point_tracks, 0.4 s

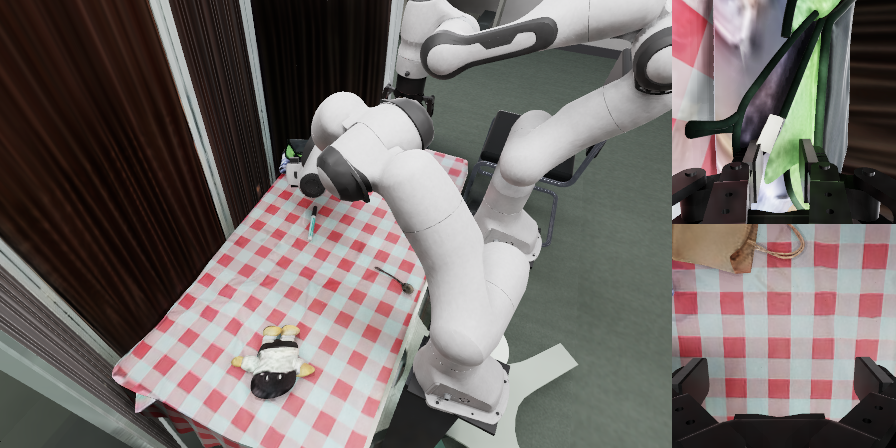R 195 -291 1100, -1 66 75, 89 36 -29, 85. L -62 -205 1313, 0 -32 95, 0 -95 -32, 22. Camera 934, 0 -67 -75
0: (410.6, 83.6, 1.010)
1: (387.0, 117.6, 1.116)
2: (421.3, 127.8, 1.085)
10: (316.3, 170.8, 1.199)
11: (317.9, 158.1, 1.306)
12: (318.0, 170.3, 1.319)

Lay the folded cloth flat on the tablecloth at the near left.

10: (318.5, 174.1, 1.120)
11: (320.9, 164.5, 1.232)
12: (320.9, 170.7, 1.238)
